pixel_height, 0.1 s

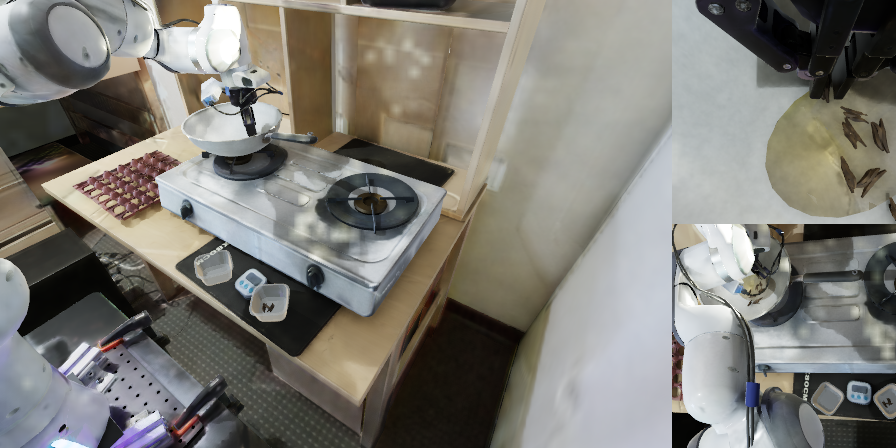R -250 474 936, 6 100 0, 26 -1 -96, 12. Camera 624, 0 65 76, 100 1 0

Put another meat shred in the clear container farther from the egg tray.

R254139151500500500499
